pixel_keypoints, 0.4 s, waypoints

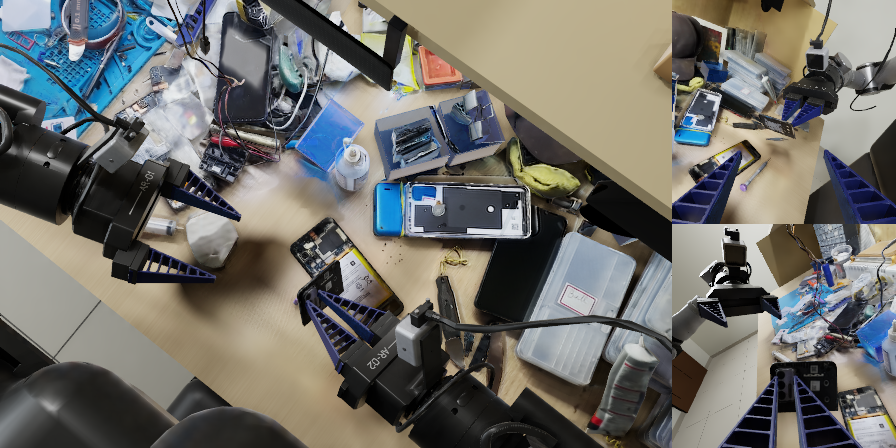R -18 85 784, -73 -62 28, 65 -53 54, 17. L -122 21 761, 93 35 8, -22 74 -64, 83. Camera 987, 0 -18 -98

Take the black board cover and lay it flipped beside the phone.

R569746492476641477493614475 L301484506387606494423505493
